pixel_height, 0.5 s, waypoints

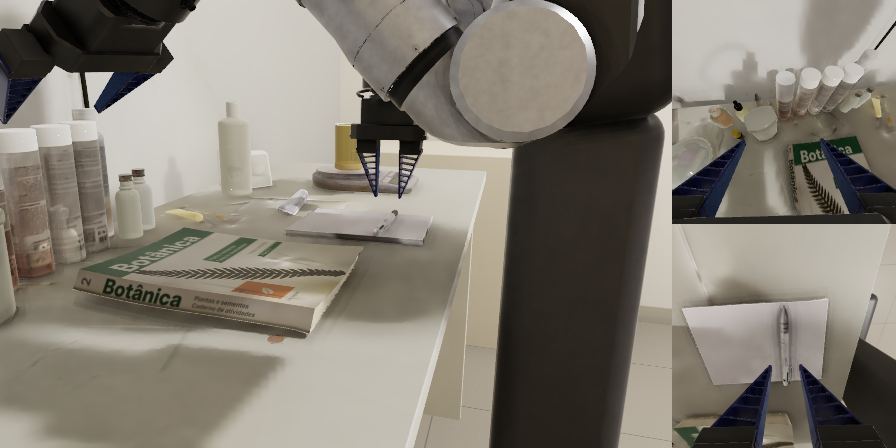R 85 180 877, 0 100 0, 95 0 -31, 38. L -267 27 538, -71 61 35, 42 -3 91, 103. Camera 244, 0 26 97, 100 0 0

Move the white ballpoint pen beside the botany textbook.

R387219019500500500499
